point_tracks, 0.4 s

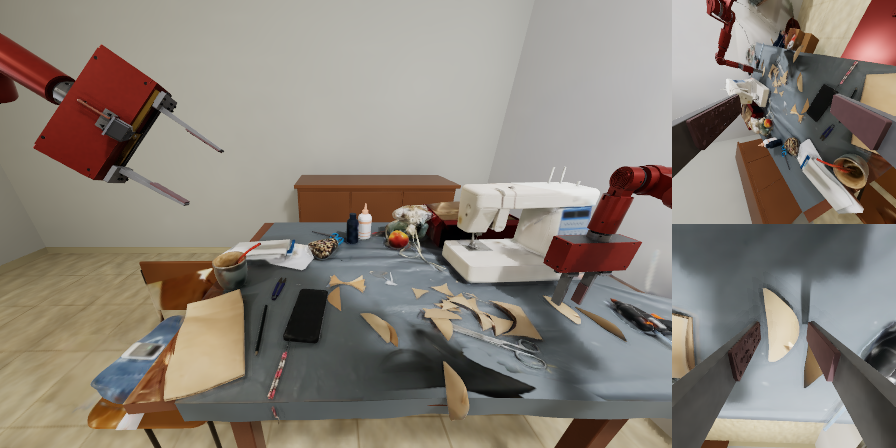R 583 188 575, 0 92 38, 100 -2 6, 47. L -222 -81 364, 80 53 27, -55 83 0, 94. Base. Camera 426, 0 -92 -38
0: (587.8, 257.4, 0.529)
1: (555.0, 299.3, 0.573)
2: (579.9, 298.1, 0.577)
10: (116.7, 123.9, 0.331)
11: (177.1, 202.8, 0.364)
12: (216.6, 143.2, 0.364)
base: (0.000, 0.000, 0.000)

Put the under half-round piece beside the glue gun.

0: (589.0, 253.9, 0.526)
1: (556.0, 296.4, 0.570)
2: (581.0, 295.2, 0.574)
10: (116.6, 123.9, 0.331)
11: (177.0, 202.9, 0.364)
12: (216.5, 143.3, 0.364)
